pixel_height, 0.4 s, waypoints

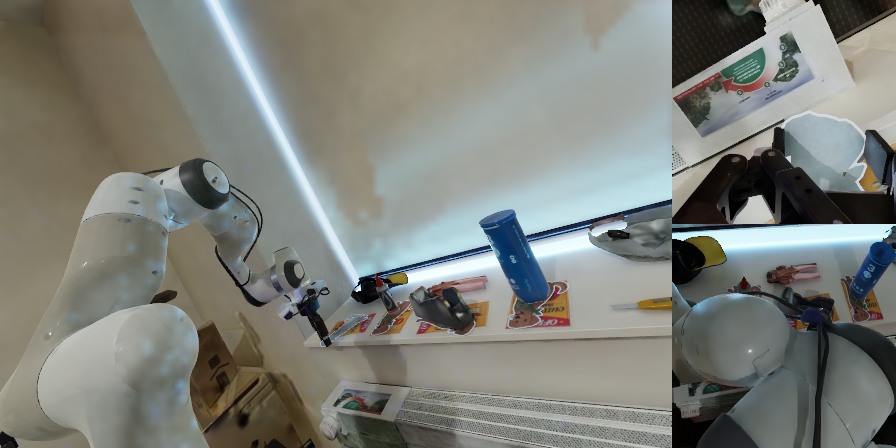R -233 379 921, -3 100 0, -34 -1 94, 60. Camera 400, -2 4 100, 89 45 0

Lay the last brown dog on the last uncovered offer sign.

R328341014500499497460
